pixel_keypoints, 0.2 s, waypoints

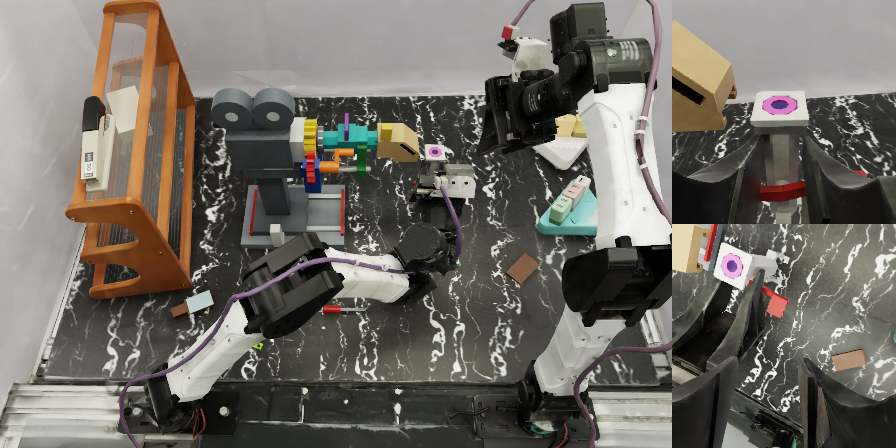R 255 -127 808, -37 9 92, 91 -15 38, 46. L 173 -103 905, 3 -96 29, 100 3 0, 26. Camera 921, -4 -52 -85

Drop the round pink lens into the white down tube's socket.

R716352500641385499675379501 L598508497601412496589411497
